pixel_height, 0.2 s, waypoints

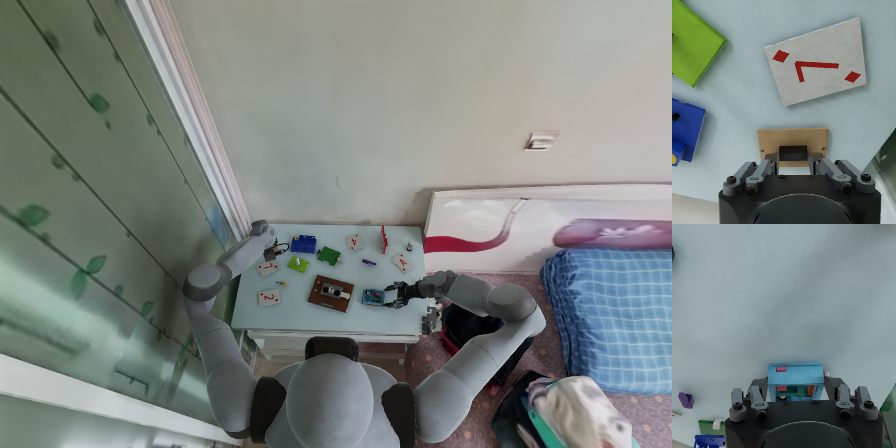R 170 1375 572, -70 70 11, -17 0 -99, 63. L -329 1378 824, -15 91 39, -94 -1 -33, 31. Camera 1396, -1 83 56, 100 2 0

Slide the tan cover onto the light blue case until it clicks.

R384298021500500500485 L271241057501501499484
